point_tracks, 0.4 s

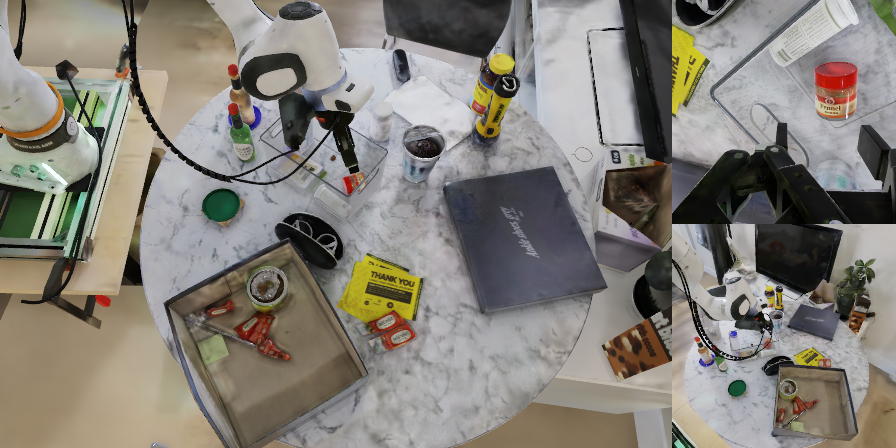R 32 -138 1015, 26 61 75, -16 -73 66, 56. Camera 974, 0 -45 -89
0: (336.5, 116.8, 0.926)
1: (354.3, 171.8, 0.991)
2: (347.8, 149.1, 1.040)

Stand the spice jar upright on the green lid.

0: (339.0, 125.0, 0.950)
1: (356.3, 177.9, 1.015)
2: (349.5, 155.6, 1.065)
